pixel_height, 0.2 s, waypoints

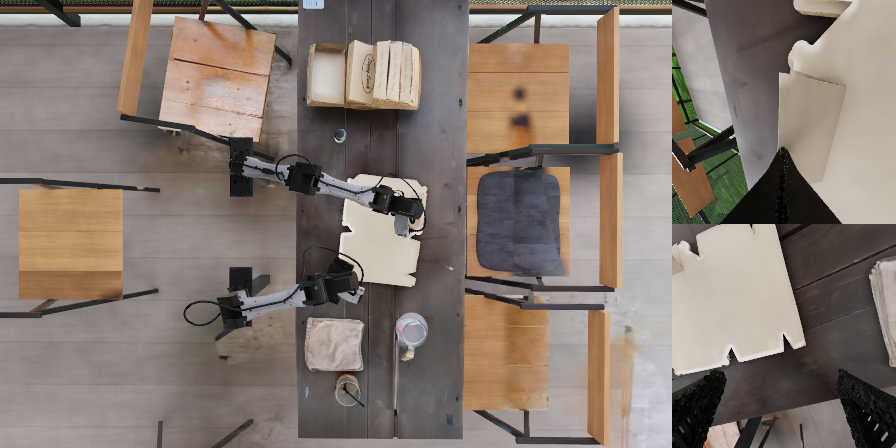R 5 1852 -177, 31 95 6, -39 18 -90, 94. L 265 1970 47, 58 81 -8, -81 59 8, 0. Camera 2029, -1 100 0, 100 1 0

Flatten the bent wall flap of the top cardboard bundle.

R342278177500500501500 L417211021503500502500
